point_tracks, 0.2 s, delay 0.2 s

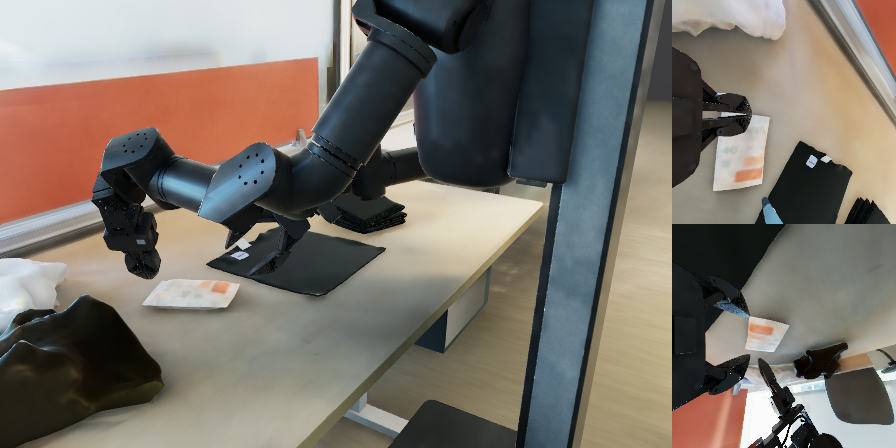R -201 76 1170, -74 65 -16, -56 -73 -40, 72. L -373 101 1137, -2 64 77, 100 0 3, 0. Camera 544, 0 -94 -35
0: (282.4, 223.0, 1.189)
1: (252.0, 276.7, 1.189)
2: (223.9, 245.2, 1.151)
10: (133.5, 237.6, 1.044)
11: (153.7, 274.8, 1.137)
12: (143.5, 274.8, 1.137)

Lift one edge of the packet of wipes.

0: (281.3, 225.9, 1.186)
1: (251.0, 279.9, 1.186)
2: (222.7, 248.4, 1.148)
10: (139.8, 250.2, 1.050)
11: (159.4, 286.2, 1.143)
12: (149.3, 286.3, 1.143)
